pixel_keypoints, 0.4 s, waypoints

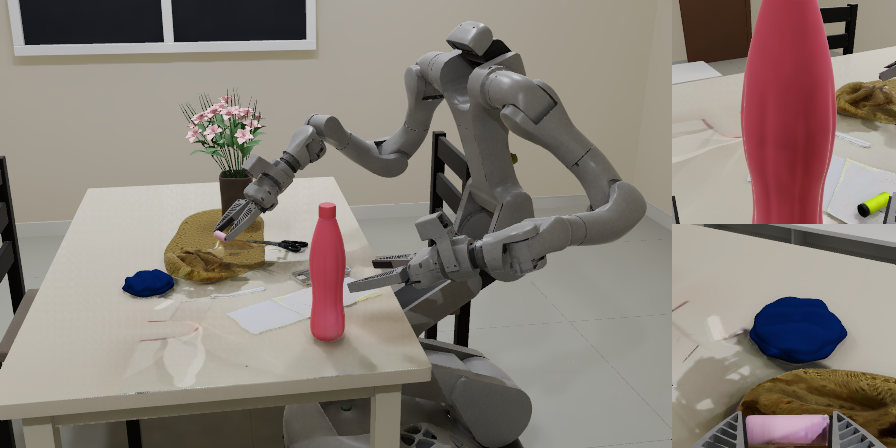R -287 22 2018, -64 72 -28, -61 -25 75, 48. L 60 105 1607, -86 19 48, 41 -31 86, 119. Camera 811, 0 -94 -34

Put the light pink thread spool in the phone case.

R449469498437528498429526477 L582562500542557502515596498
